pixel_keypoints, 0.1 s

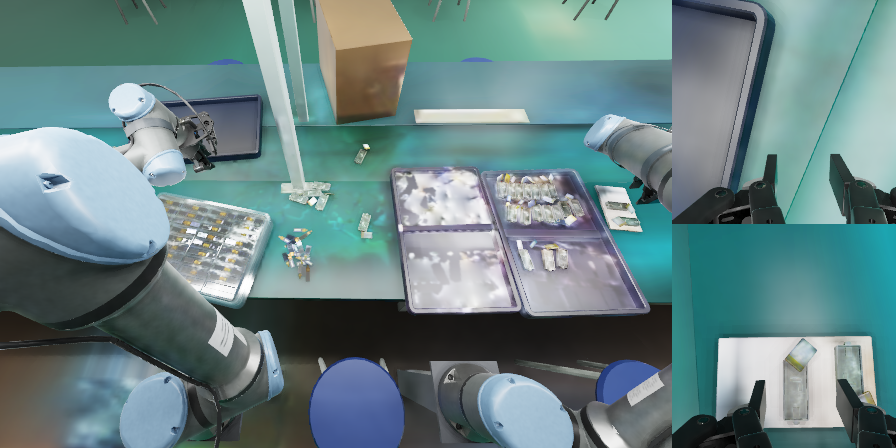R 887 -88 797, 40 46 79, -13 88 -45, 50. L -391 -196 834, 4 13 99, 34 93 -14, 38. Camera 766, -1 -45 -89

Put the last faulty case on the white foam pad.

R823417500796443498804468503 L334371557358410549355381549
